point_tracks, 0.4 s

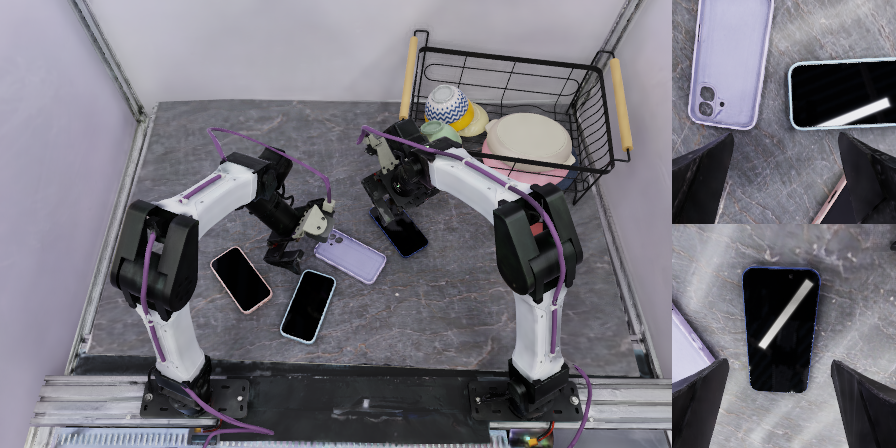R 136 -32 1055, -20 20 96, 84 -48 27, 84. L -60 55 994, 63 59 50, -38 80 -47, 85. Camera 973, -3 -50 -87
0: (418.9, 194.8, 0.940)
1: (379.4, 220.6, 1.041)
2: (418.0, 197.9, 1.069)
10: (265.4, 215.8, 0.934)
11: (296.1, 272.9, 0.970)
12: (316.9, 230.6, 1.019)

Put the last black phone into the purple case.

0: (418.6, 192.3, 0.937)
1: (379.1, 216.7, 1.040)
2: (418.9, 194.6, 1.065)
10: (236.3, 228.7, 0.919)
11: (271.4, 284.2, 0.958)
12: (290.4, 239.6, 1.008)
